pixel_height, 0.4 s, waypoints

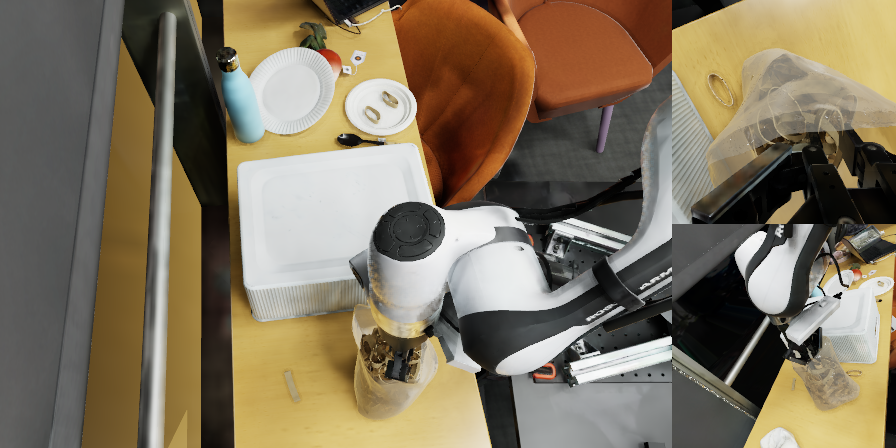R 105 797 183, 9 99 -13, -25 -10 -96, 21. Camera 1009, 0 89 45, 100 0 0

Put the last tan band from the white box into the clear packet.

R400347235500499500515
